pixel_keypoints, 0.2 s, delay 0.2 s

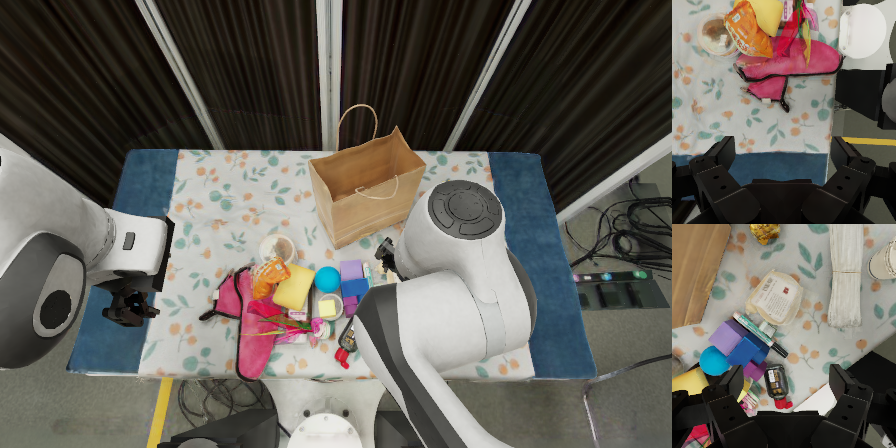R 128 104 647, 2 36 93, 76 61 -25, 75. L -283 94 574, 3 40 92, 0 92 -40, 85. Camera 873, -1 -39 -92

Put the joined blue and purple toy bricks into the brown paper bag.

R553564587524579561568600581
